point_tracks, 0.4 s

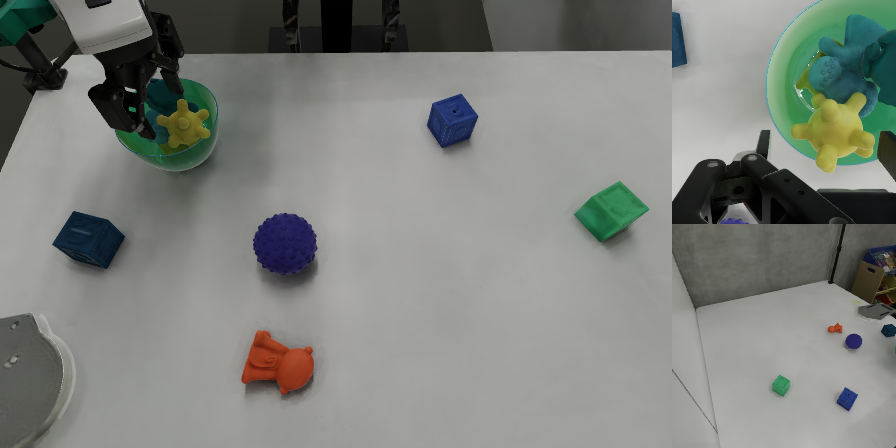R -232 -149 575, 0 46 89, 30 -85 43, 78. Camera 567, -1 -47 -88
0: (122.8, 37.0, 0.468)
1: (144.6, 140.7, 0.554)
2: (179.5, 86.6, 0.596)

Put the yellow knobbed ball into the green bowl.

0: (93.6, -32.6, 0.407)
1: (122.1, 99.5, 0.490)
2: (166.4, 36.8, 0.537)
